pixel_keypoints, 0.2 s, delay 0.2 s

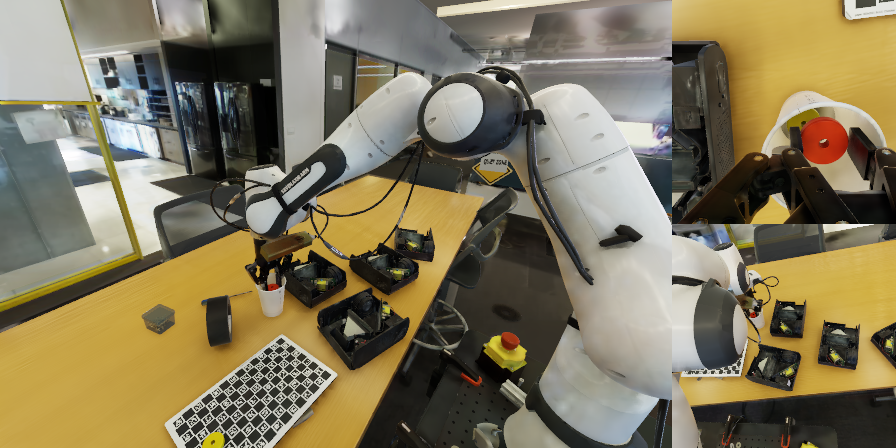R -185 179 789, -1 92 39, -73 26 -63, 36. Camera 603, 4 -91 -42

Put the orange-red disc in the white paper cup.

R433546514440595503434600533
